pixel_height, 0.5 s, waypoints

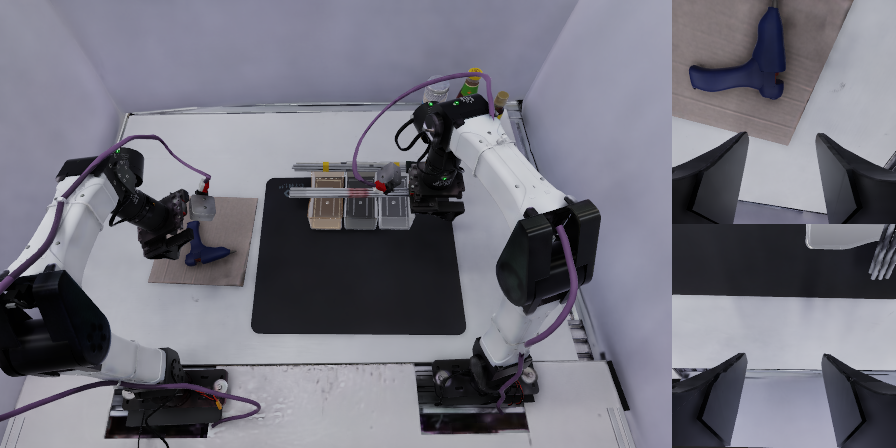R 208 695 424, -1 100 -1, 0 1 100, 59. L -348 726 356, 32 94 8, 29 -2 -96, 53. Camera 857, -2 88 48, 100 2 0

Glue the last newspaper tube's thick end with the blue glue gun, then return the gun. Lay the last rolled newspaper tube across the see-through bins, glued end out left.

done
